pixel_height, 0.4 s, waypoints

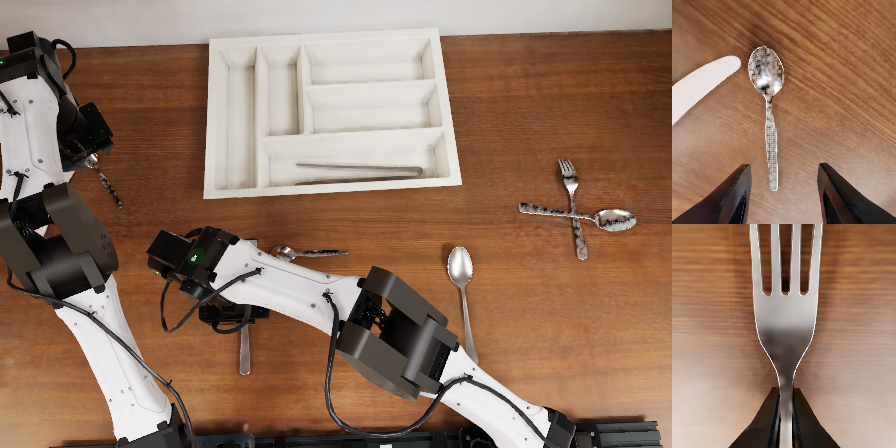R -150 881 197, 1 100 -2, 100 -1 5, 8. L -410 825 447, -5 100 6, 83 0 56, 39. Camera 898, 0 93 37, 100 0 0

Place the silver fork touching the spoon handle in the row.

R244313016501499499492 L102177013499498500500
